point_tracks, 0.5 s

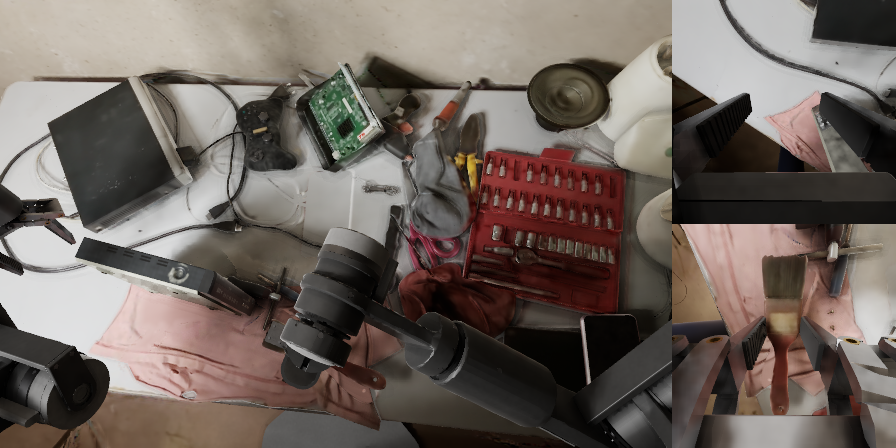R -46 191 663, -9 29 95, 37 -88 30, 38. L -443 46 661, 8 46 88, 81 -55 21, 74. Camera 734, -9 -34 -93
0: (308.4, 347.1, 0.549)
1: (298.8, 366.8, 0.655)
2: (313.5, 330.3, 0.672)
10: (-15.7, 217.0, 0.555)
11: (75.6, 237.2, 0.672)
12: (16.8, 271.8, 0.651)

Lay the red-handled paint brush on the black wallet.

0: (311.8, 345.3, 0.529)
1: (304.7, 359.4, 0.638)
2: (312.8, 332.6, 0.650)
10: (-15.7, 217.1, 0.555)
11: (75.6, 237.3, 0.672)
12: (16.8, 271.9, 0.651)
